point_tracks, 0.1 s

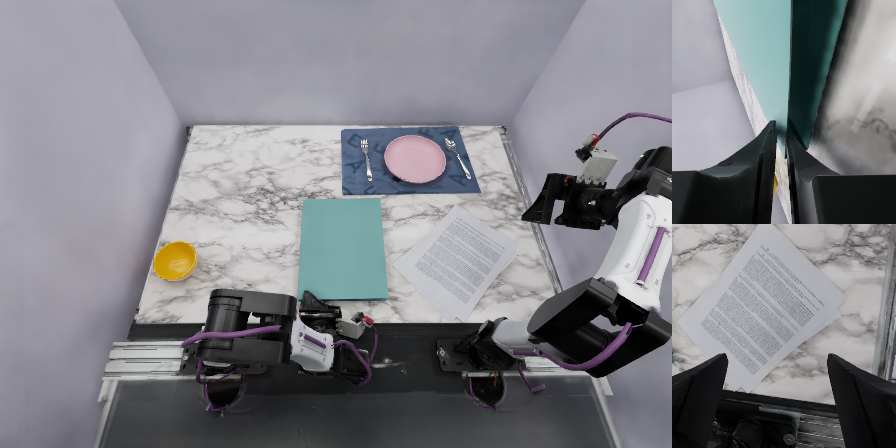R 461 -17 720, -19 -13 97, 98 9 20, 82. L -73 191 838, -2 -61 79, 4 79 61, 7. Camera 852, 0 -49 -87
0: (597.0, 223.2, 0.603)
1: (524.6, 213.9, 0.709)
2: (563.7, 218.4, 0.730)
10: (305.2, 339.8, 0.743)
11: (308.2, 301.6, 0.846)
12: (307.2, 294.8, 0.830)

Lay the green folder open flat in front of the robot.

0: (596.9, 223.1, 0.603)
1: (524.5, 213.8, 0.709)
2: (563.6, 218.3, 0.730)
10: (302.4, 341.2, 0.745)
11: (305.6, 299.2, 0.840)
12: (303.1, 294.9, 0.827)
